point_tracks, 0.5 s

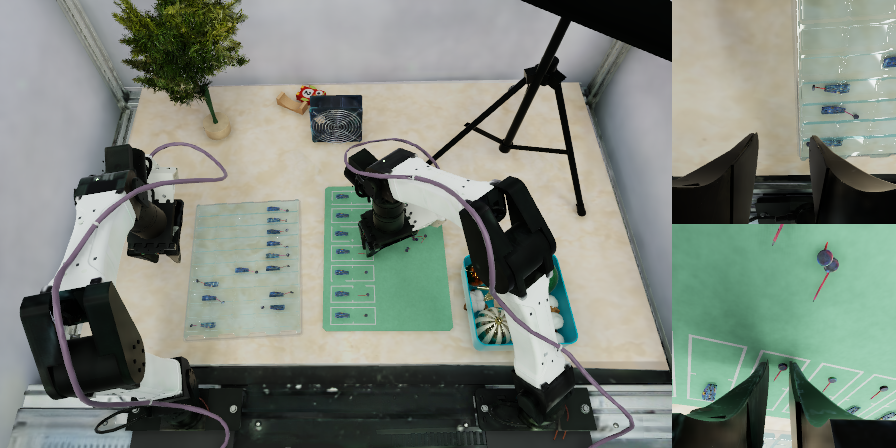R 73 49 1049, 8 49 87, 34 81 -48, 14. L -314 55 948, 3 26 97, 100 -1 -3, 40. Camera 959, -2 -49 -87
0: (370.3, 219.0, 0.944)
1: (368.5, 241.0, 1.057)
2: (374.8, 255.0, 1.040)
10: (140.2, 238.6, 0.832)
11: (182.1, 253.6, 0.947)
12: (150.2, 253.8, 0.949)

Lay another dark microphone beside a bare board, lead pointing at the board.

0: (369.7, 210.9, 0.919)
1: (367.0, 234.8, 1.031)
2: (376.1, 247.4, 1.016)
10: (140.3, 238.7, 0.832)
11: (182.0, 253.6, 0.947)
12: (150.4, 253.8, 0.949)
